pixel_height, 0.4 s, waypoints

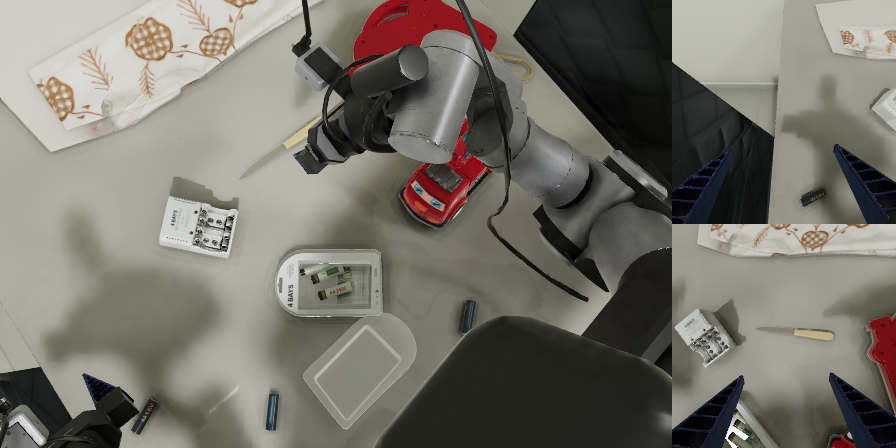R -21 928 394, -48 84 25, 67 17 72, 86. L -332 891 36, -53 59 61, 76 3 64, 103. Camera 1081, 0 96 28, 100 0 0

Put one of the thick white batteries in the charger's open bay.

R332241087469532467480
